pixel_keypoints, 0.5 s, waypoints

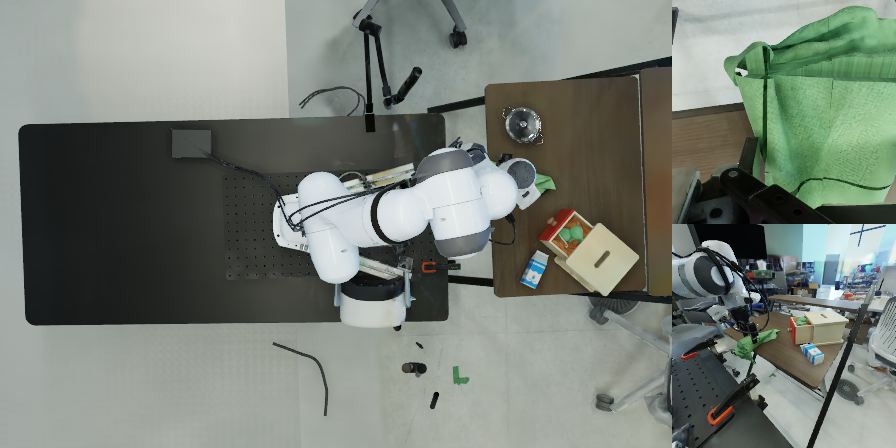R 473 -125 1963, 8 -2 100, 7 -100 -3, 89. Camera 1991, 0 3 -100

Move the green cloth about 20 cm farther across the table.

R664433511656463510659408510
